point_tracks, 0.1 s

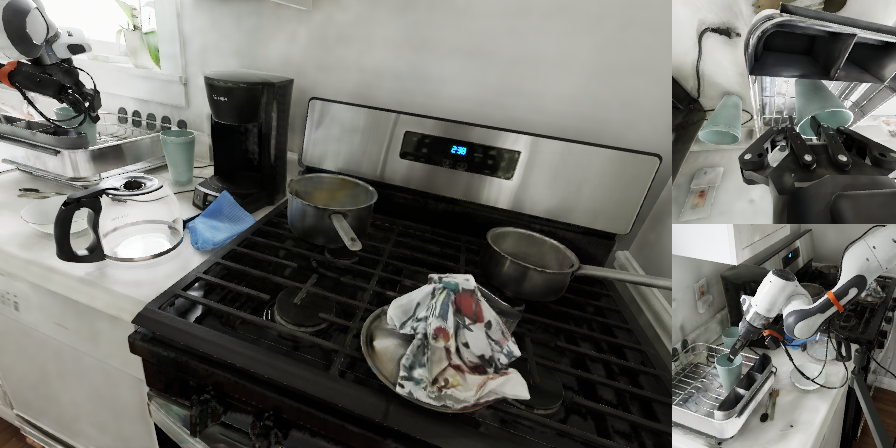R -630 -275 888, -9 52 85, -96 -28 7, 35. Camera 408, 11 -88 -46
0: (60.6, 73.8, 0.787)
1: (97.9, 118.6, 0.886)
2: (78.1, 113.0, 0.890)

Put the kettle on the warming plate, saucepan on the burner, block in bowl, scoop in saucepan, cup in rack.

0: (61.1, 73.4, 0.786)
1: (98.6, 118.2, 0.886)
2: (78.9, 112.7, 0.890)
